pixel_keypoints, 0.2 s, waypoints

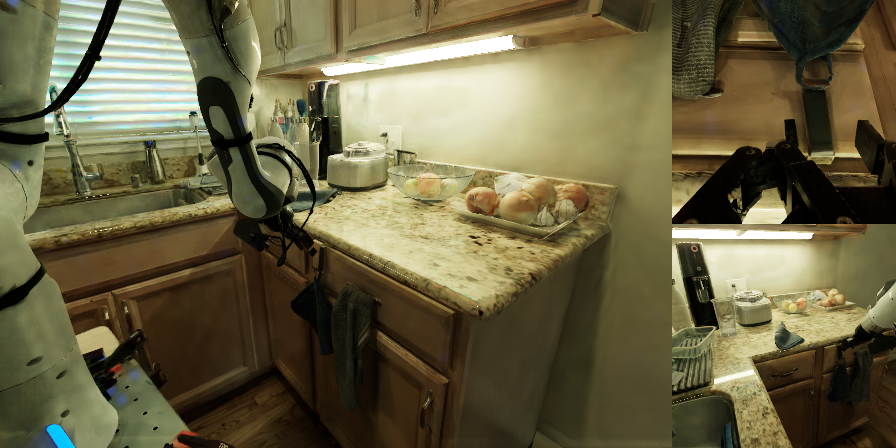R -78 65 872, 48 63 61, -61 -25 75, 47. Camera 318, -2 -94 -34

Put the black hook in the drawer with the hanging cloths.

R452505525484552520470539525
